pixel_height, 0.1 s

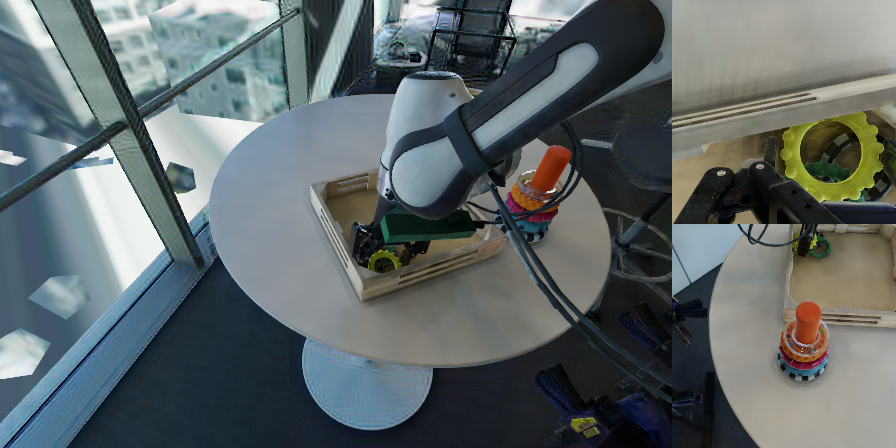R 95 532 399, -9 98 -17, -98 -12 -18, 74. Camera 549, 1 72 69, 100 -1 0

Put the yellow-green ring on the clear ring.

R384268017500500500497
